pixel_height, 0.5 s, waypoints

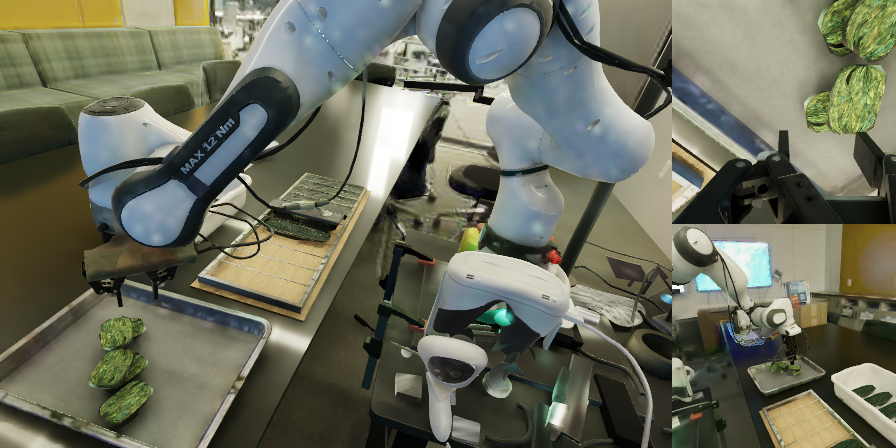R -291 477 504, -10 99 11, -86 -3 -52, 52. Camera 586, 6 50 86, 99 -12 0

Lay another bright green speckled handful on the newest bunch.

R117312097503505499499
